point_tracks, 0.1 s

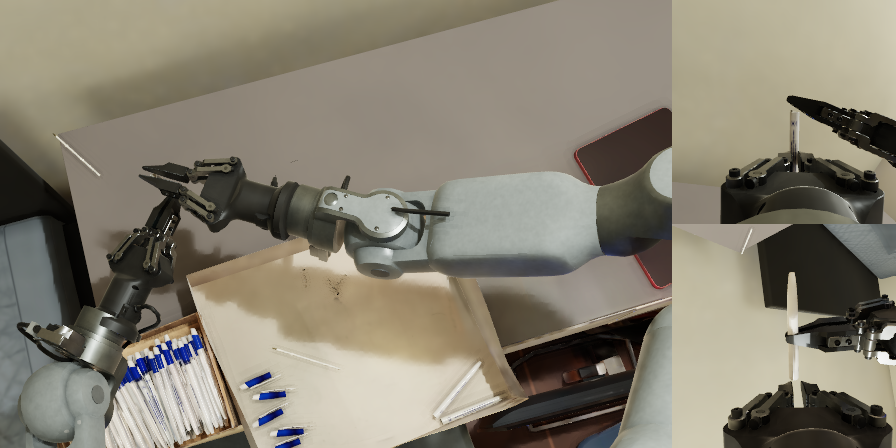R -231 -62 1027, -94 -26 21, -32 88 -35, 12. L -206 -35 1073, 38 -88 29, 81 16 -56, 9. Camera 1248, 0 -26 -96
0: (238.0, 198.2, 1.002)
1: (153.3, 162.8, 1.032)
2: (143.0, 185.1, 1.021)
10: (133.8, 280.9, 1.038)
11: (183.6, 198.3, 1.065)
12: (167.7, 195.1, 1.081)

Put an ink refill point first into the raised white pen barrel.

0: (237.8, 196.5, 1.001)
1: (153.0, 160.7, 1.031)
2: (142.5, 183.4, 1.020)
10: (133.6, 280.9, 1.038)
11: (180.8, 197.8, 1.067)
12: (169.9, 195.6, 1.078)
